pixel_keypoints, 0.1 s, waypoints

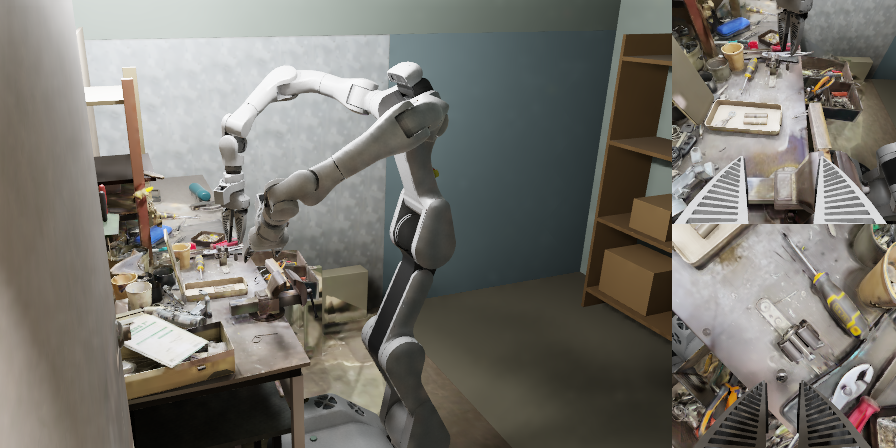R -358 53 2134, -3 96 29, -92 -14 37, 33. L -214 90 1706, -25 45 86, 93 -13 34, 75. Base. Camera 863, 0 -94 -34

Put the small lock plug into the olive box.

R399474500407524499392521501 L431520500442544501407552499 B500500500
